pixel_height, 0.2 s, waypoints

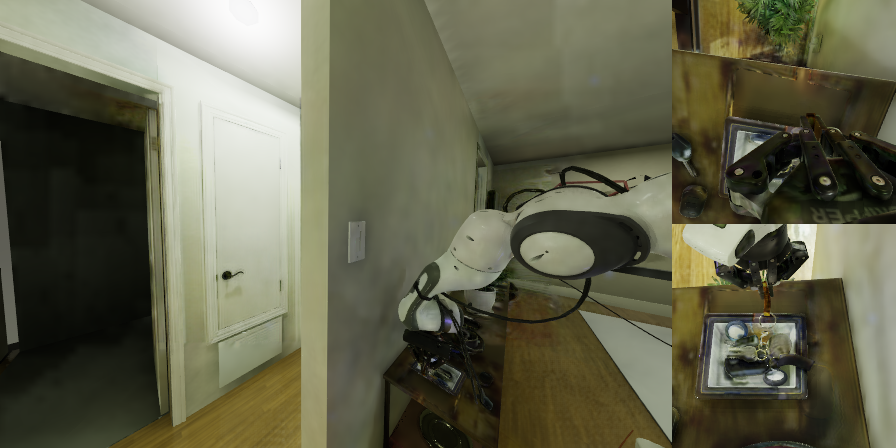R 333 580 663, -2 100 2, -81 -3 58, 10. Camera 643, 0 6 100, 100 -1 0

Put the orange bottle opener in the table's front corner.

R428371072498499498490
